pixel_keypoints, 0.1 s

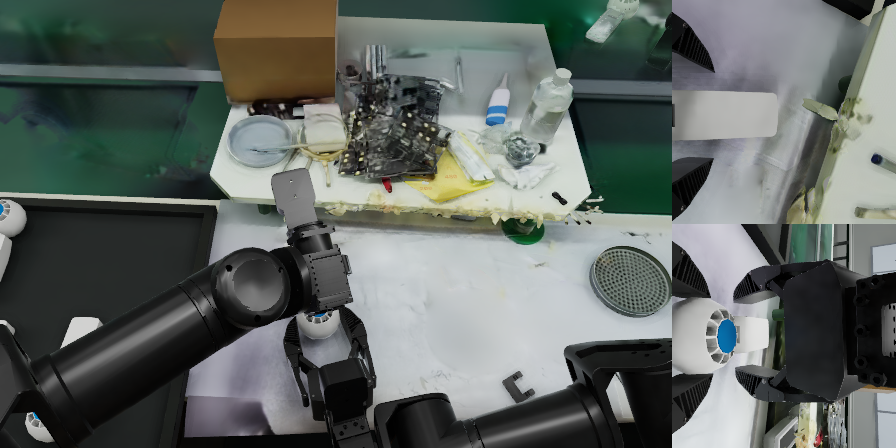R -26 138 764, -26 -65 71, 96 -22 15, 63. L -44 81 798, -10 15 98, 96 -23 14, 71. Camera 743, 0 -54 -84

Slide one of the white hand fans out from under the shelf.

R504748500450653499514628502 L476572501487573498455586504
